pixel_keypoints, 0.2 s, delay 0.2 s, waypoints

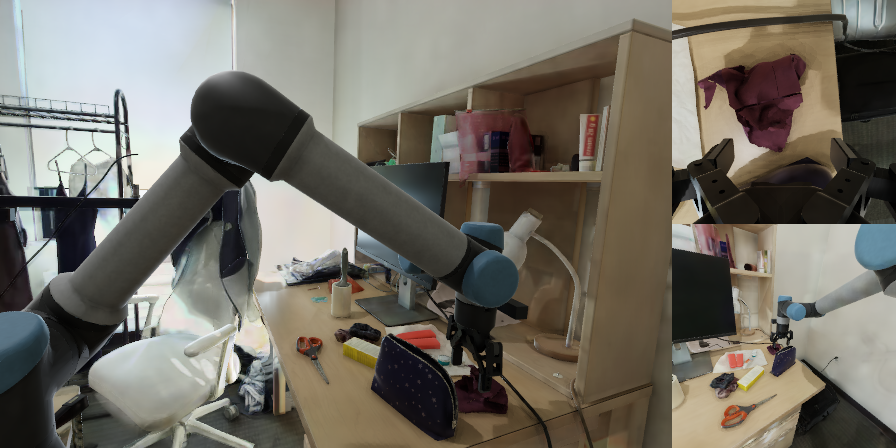R 266 300 653, -4 99 12, 20 13 -97, 85. Camera 451, 2 -99 -13

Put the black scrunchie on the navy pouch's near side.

R638633498619697502652744493
